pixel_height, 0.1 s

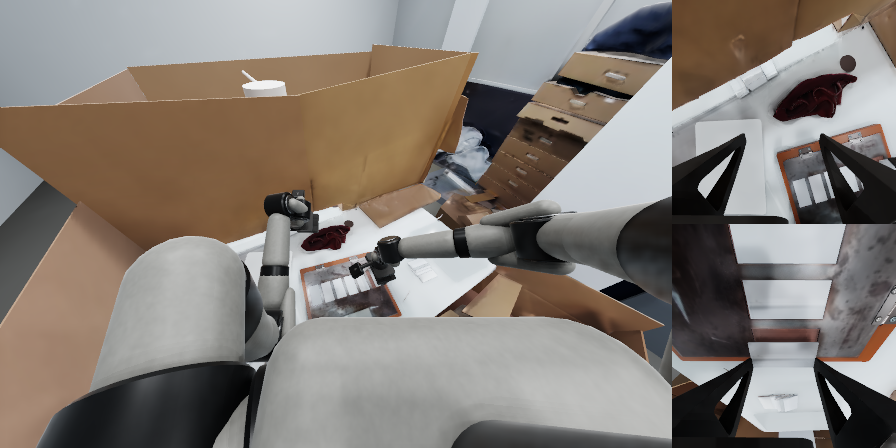R 159 652 354, 12 99 3, -28 0 96, 73. L -131 514 474, -1 87 48, 100 1 0, 89. Base. Camera 693, -1 72 69, 100 1 0

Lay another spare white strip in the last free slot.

R379275039500500500496 L302227179500500500500 B500500500
